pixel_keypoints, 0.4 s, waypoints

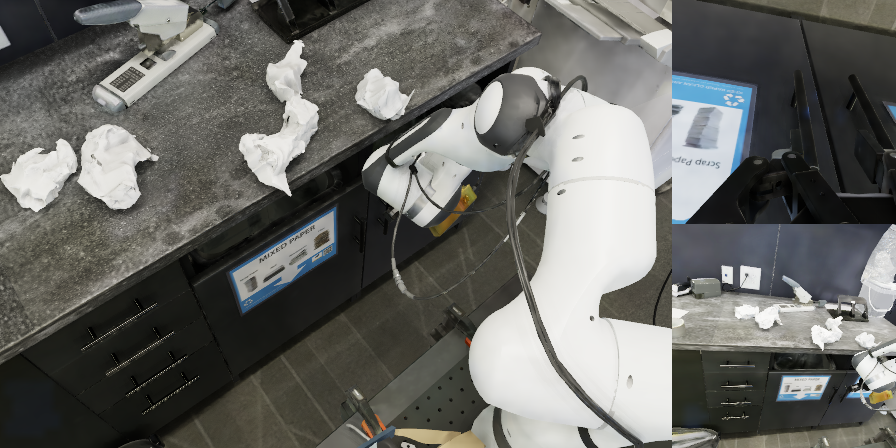R 140 -34 1446, -27 30 91, -68 61 -40, 45. Camera 942, 0 -53 -85

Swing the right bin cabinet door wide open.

R572450524561463521545485524
